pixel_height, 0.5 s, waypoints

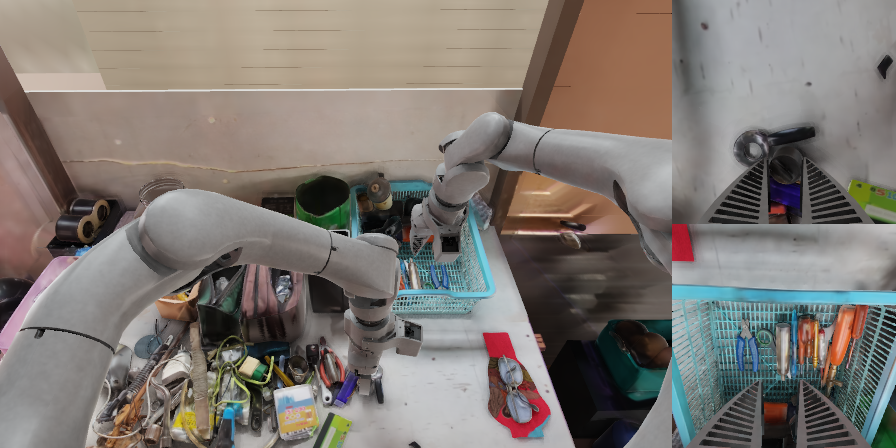R 200 715 680, 0 94 34, -100 0 -1, 34. L 58 858 437, 0 100 0, -12 0 -99, 33. Camera 883, 0 68 73, 100 0 0

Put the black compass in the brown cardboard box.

R425249169500500500502 L363359109500500500486
